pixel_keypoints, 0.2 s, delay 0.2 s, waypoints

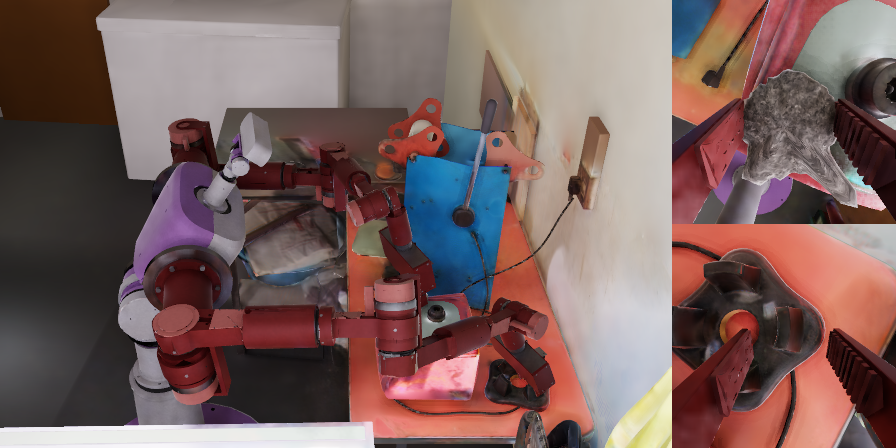R 449 364 1705, 38 64 67, 46 50 -73, 51. L 187 163 1737, 23 73 64, 42 52 -75, 56. Base. Camera 1332, 0 -83 -56

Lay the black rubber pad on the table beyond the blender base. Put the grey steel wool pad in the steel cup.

R682695500684722498702749501 L570557505586622506572598502 B500500500
